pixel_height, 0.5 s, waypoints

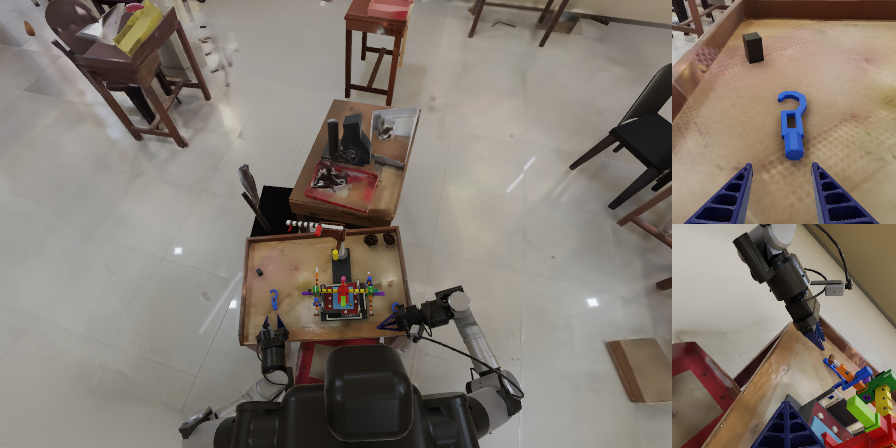R 132 1151 236, -94 25 -23, -34 -63 69, 0. L -283 1298 308, -19 30 94, 98 1 19, 40. Camera 1338, -2 87 50, 100 2 0

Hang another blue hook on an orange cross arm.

R380327188500501500500 L275317039499498499501
